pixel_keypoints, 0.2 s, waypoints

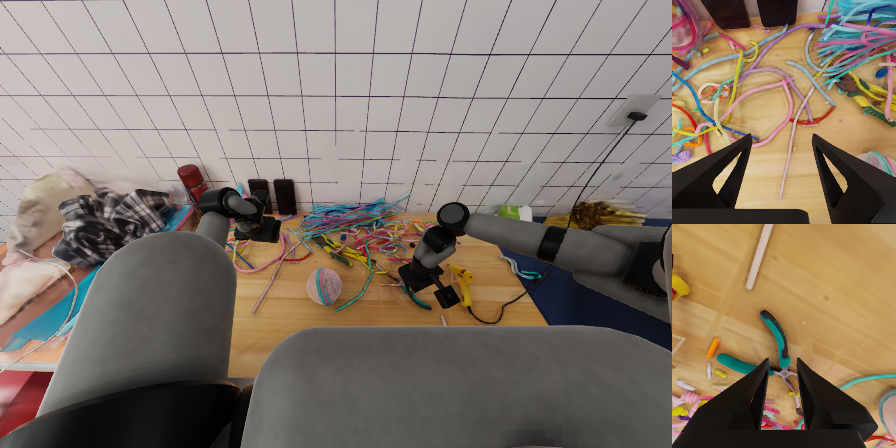R 229 189 624, 5 75 65, -91 31 -29, 34. L -218 38 663, 3 34 94, 100 7 -6, 74. Base. Camera 631, -1 -70 -71

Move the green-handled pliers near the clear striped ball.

R587558509586589511569602507 L414498500446520500415517501 B500500500
